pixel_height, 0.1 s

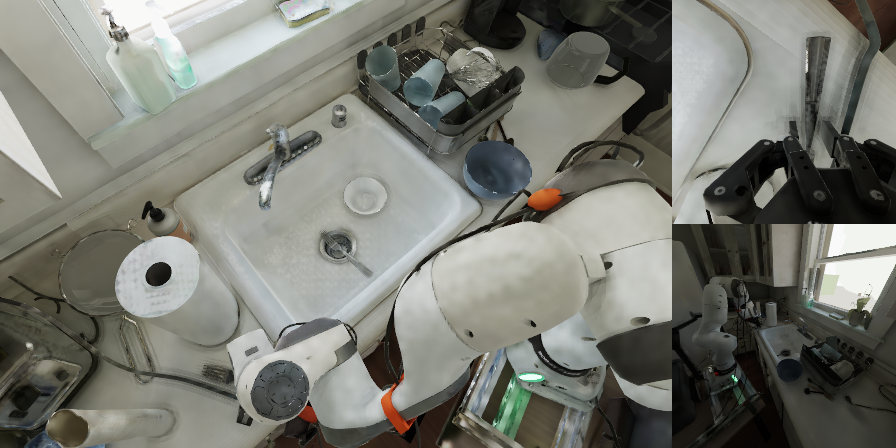R -165 817 51, -30 95 9, -28 0 -96, 28. Camera 835, 1 89 46, 100 -1 0

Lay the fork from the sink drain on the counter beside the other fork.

R250379059499505498499
